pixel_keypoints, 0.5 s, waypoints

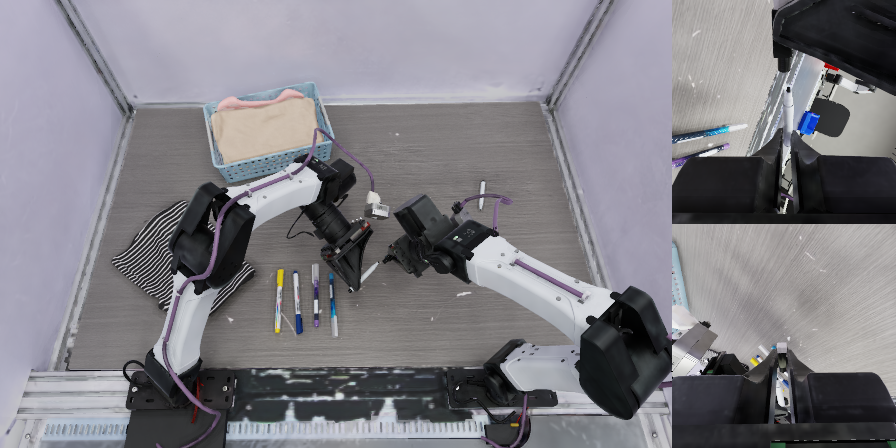R 122 57 925, -10 -4 99, 59 80 9, 12. L 39 112 895, 62 77 13, 35 -13 -93, 8. Camera 949, -2 -49 -87

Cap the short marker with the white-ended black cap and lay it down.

R577550492559532493564544492 L481515500522586504518587496
